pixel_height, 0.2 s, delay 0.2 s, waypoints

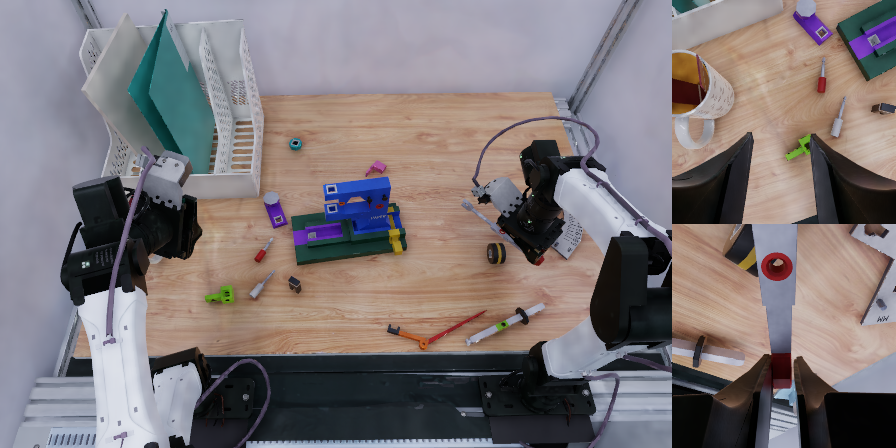R 378 833 452, 4 100 9, 72 -9 69, 13. L -256 682 426, 25 57 78, 94 4 -33, 37. Camera 920, -1 85 53, 100 1 0

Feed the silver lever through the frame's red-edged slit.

R495233108542424492487 L186225239501501501499
